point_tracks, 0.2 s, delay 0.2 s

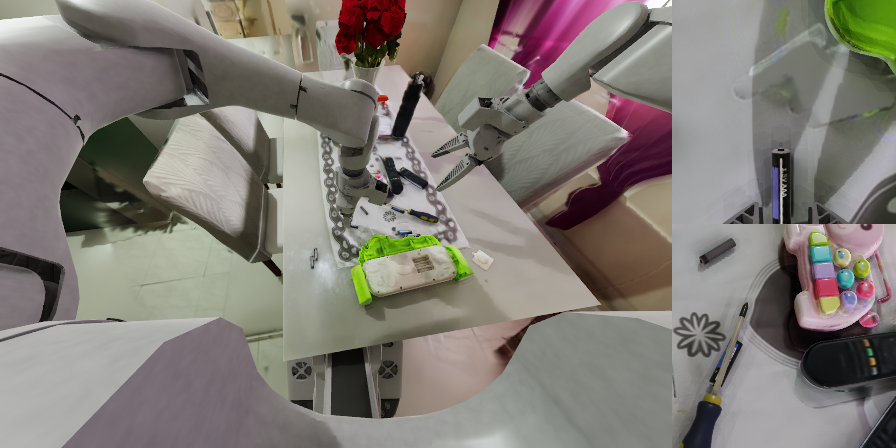R 314 -163 583, -34 34 88, 11 -91 40, 119. L 44 -6 657, 1 53 85, -27 82 -51, 22. Base. Head 0 58. Camera 588, -1 -52 -85
0: (475.6, 143.7, 0.478)
1: (439.6, 190.1, 0.555)
2: (435.1, 154.2, 0.611)
10: (350.7, 200.5, 0.555)
11: (347.2, 227.3, 0.646)
12: (350.1, 217.6, 0.667)
base: (0.000, 0.000, 0.000)
head: (0.000, 1.007)

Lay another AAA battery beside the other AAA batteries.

0: (475.6, 143.6, 0.478)
1: (439.6, 190.1, 0.555)
2: (435.1, 154.3, 0.611)
10: (350.2, 204.0, 0.566)
11: (347.4, 228.0, 0.661)
12: (349.2, 222.0, 0.674)
